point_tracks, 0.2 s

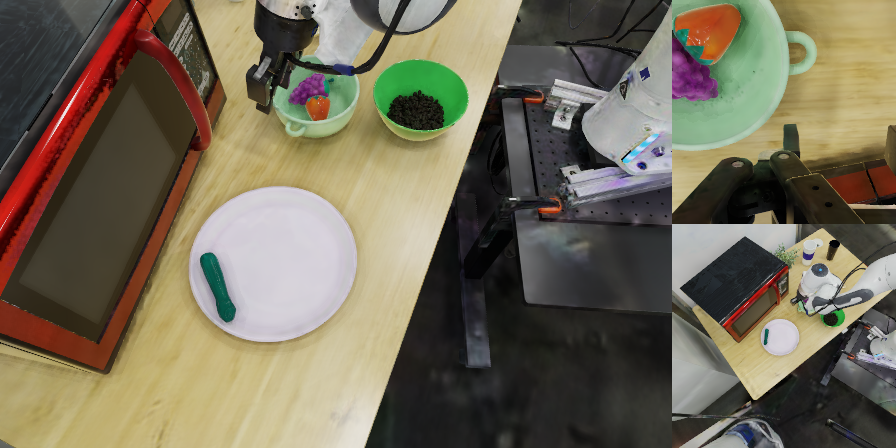R -92 -192 664, -22 43 87, -40 78 -49, 53. Camera 637, 0 -45 -89
0: (283.6, 27.8, 0.560)
1: (285.1, 78.7, 0.682)
2: (261.8, 110.3, 0.646)

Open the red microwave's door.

0: (269.3, 31.7, 0.552)
1: (261.1, 81.7, 0.672)
2: (247.8, 117.1, 0.634)
